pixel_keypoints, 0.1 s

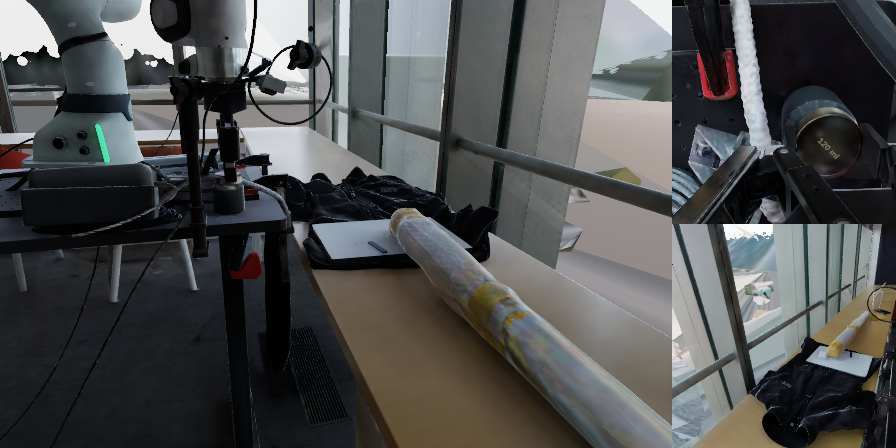R -197 -94 823, -1 94 33, 27 32 -91, 47. Camera 357, 1 -95 -32

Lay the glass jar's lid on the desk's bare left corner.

R385338512386432490389437537
